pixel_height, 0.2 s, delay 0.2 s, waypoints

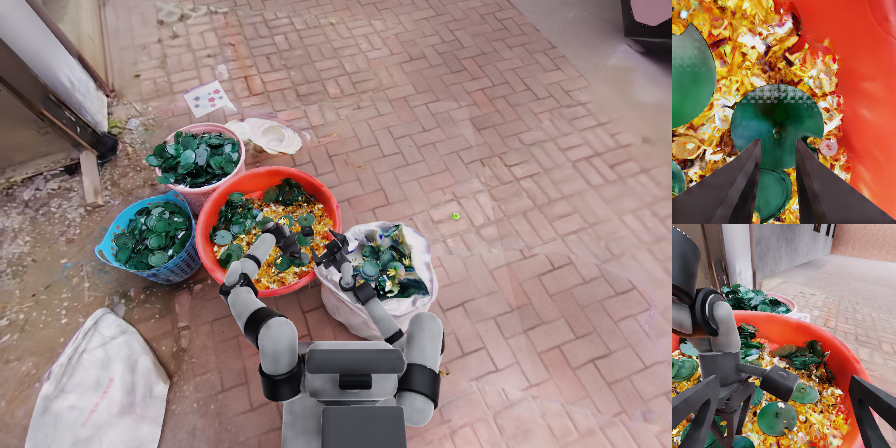R -47 1119 538, -62 6 79, 78 -11 62, 89. L -145 1306 561, 36 92 -17, 33 -30 -89, 24. Camera 1755, 0 88 47, 100 -1 0

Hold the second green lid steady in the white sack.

R321240636501500500501 L298256440500500500501
